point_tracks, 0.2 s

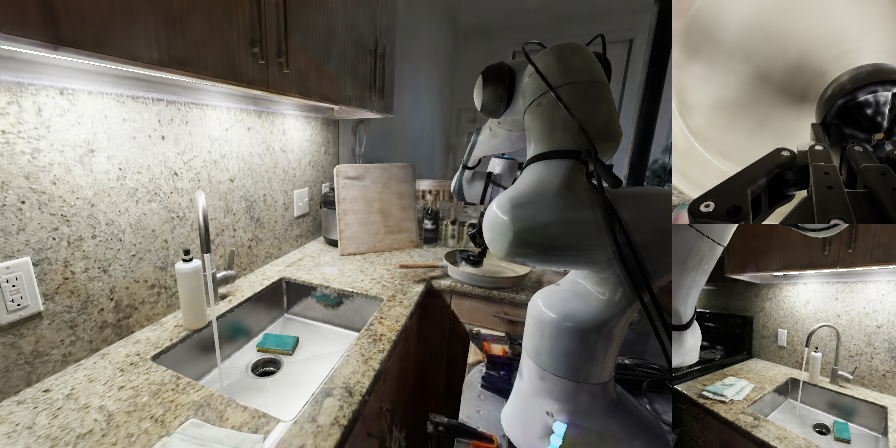R 516 104 1153, 0 89 46, -100 -2 3, 9. Camera 474, -1 -97 -25
0: (489.5, 223.1, 1.099)
1: (486.3, 253.5, 1.153)
2: (478.1, 253.4, 1.154)

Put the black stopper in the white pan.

0: (488.2, 229.6, 1.110)
1: (484.0, 258.9, 1.166)
2: (478.3, 258.9, 1.167)
